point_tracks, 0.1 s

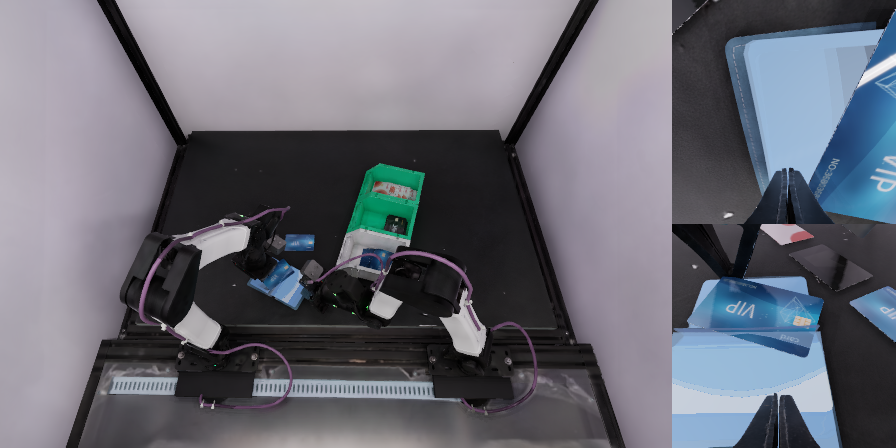R -87 159 1002, -78 -17 61, 50 -74 44, 0. L -214 137 1017, -8 50 86, 83 51 -22, 0. Camera 965, -2 -51 -86
0: (338.5, 295.3, 0.929)
1: (301.8, 285.8, 0.998)
2: (305.8, 279.8, 1.006)
10: (253.1, 255.0, 0.914)
11: (260.8, 275.8, 1.015)
12: (255.1, 271.8, 1.019)

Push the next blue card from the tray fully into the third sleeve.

0: (338.5, 295.4, 0.929)
1: (301.8, 285.7, 0.998)
2: (305.8, 279.7, 1.006)
10: (252.8, 252.9, 0.915)
11: (261.6, 272.5, 1.019)
12: (255.7, 268.8, 1.023)
